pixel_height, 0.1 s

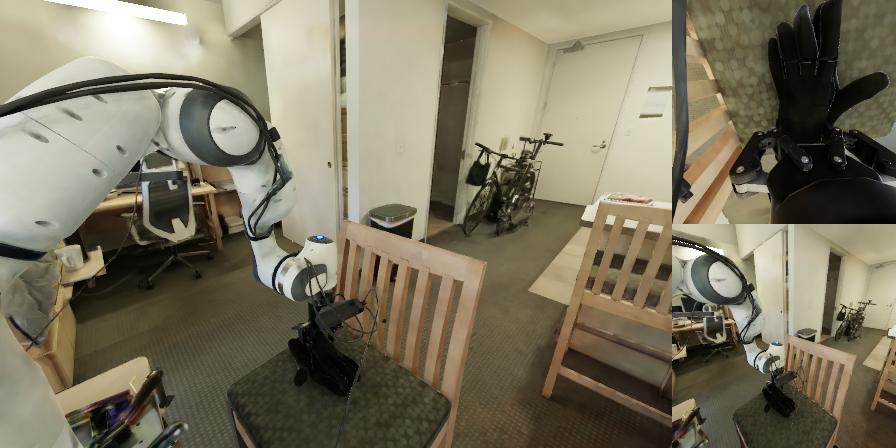R -64 616 639, -4 100 -1, -81 -4 -59, 68. Camera 658, -1 34 94, 100 3 0

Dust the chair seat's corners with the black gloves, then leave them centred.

R310346057500525496462
